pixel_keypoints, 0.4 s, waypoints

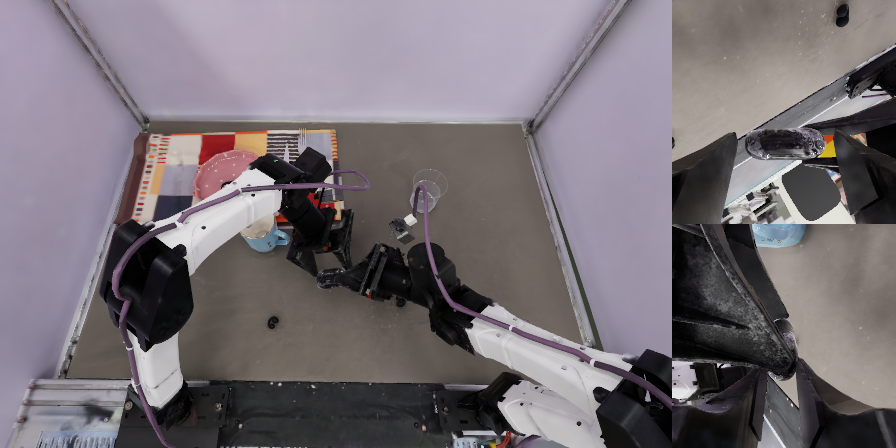R 18 107 695, -77 -24 60, 53 28 80, 25. L -10 87 716, 48 61 64, 85 -14 -50, 81. Camera 801, 0 -45 -89

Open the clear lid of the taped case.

R561614500505579509513582491 L463512501508562515483564488
